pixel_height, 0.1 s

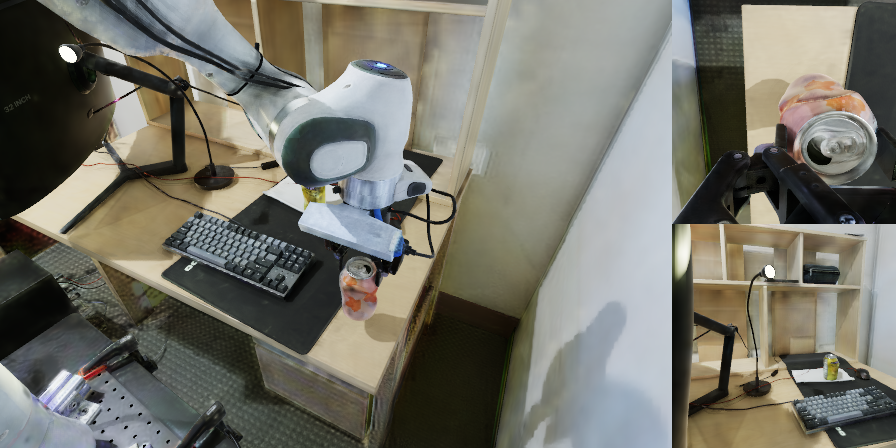R 39 479 443, -3 100 -1, -88 -2 47, 65. Camera 629, -1 64 77, 100 1 0

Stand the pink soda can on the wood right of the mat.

R363285126501500497499
